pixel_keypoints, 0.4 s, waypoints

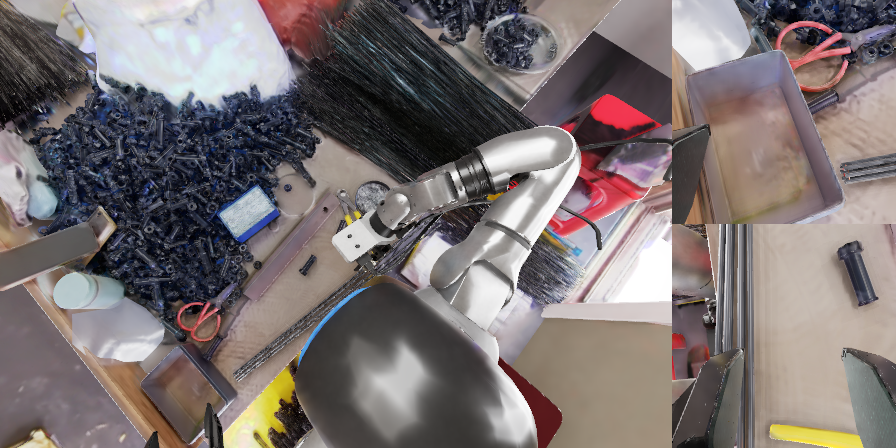R 28 64 596, -47 59 66, -60 -76 25, 41. L -229 299 468, -36 -55 75, 89 -44 10, 82. Camera 686, 0 -27 -96

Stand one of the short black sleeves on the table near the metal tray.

R549491496523570489501529492 L346903500
